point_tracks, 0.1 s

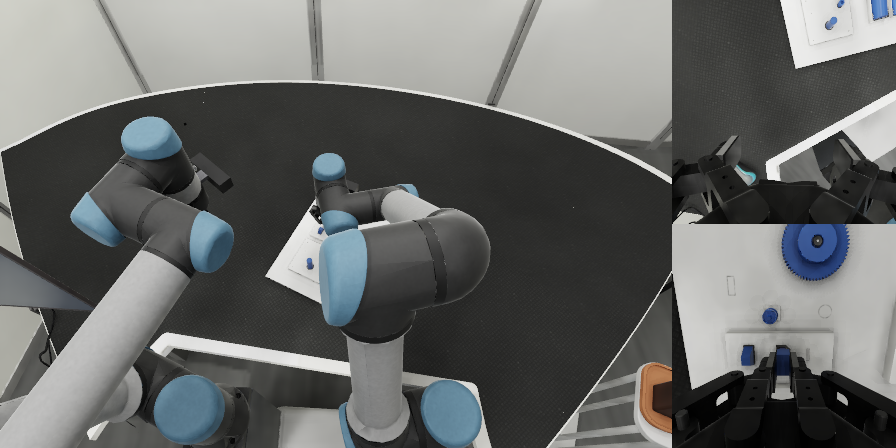R -13 17 1158, 1 52 85, 89 38 -25, 11. L -275 19 839, 2 52 86, 74 57 -36, 85. Camera 1051, -2 -52 -86
0: (330.5, 207.2, 1.055)
1: (326.8, 227.9, 1.162)
2: (336.3, 232.0, 1.154)
10: (187.4, 201.0, 0.736)
11: (222.3, 247.7, 0.820)
12: (191.7, 219.0, 0.858)

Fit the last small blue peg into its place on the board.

0: (330.6, 208.2, 1.057)
1: (328.5, 229.6, 1.162)
2: (334.7, 232.3, 1.157)
10: (187.4, 201.1, 0.736)
11: (222.3, 247.8, 0.820)
12: (191.7, 219.0, 0.858)
